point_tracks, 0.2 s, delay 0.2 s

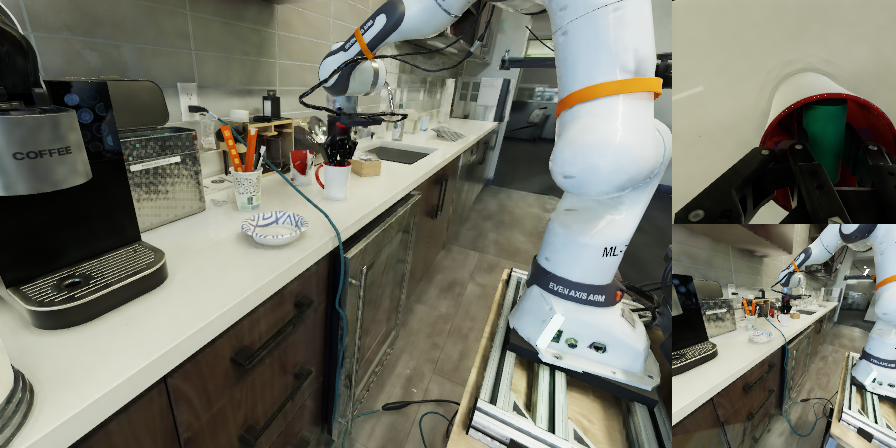R 5 -167 1011, -4 91 40, -78 22 -59, 29. Camera 351, 5 -91 -41
0: (339.6, 130.7, 0.963)
1: (343.7, 169.3, 1.026)
2: (331.6, 171.3, 0.997)

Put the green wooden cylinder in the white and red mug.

0: (339.7, 130.7, 0.963)
1: (345.0, 169.1, 1.029)
2: (330.2, 171.5, 0.993)
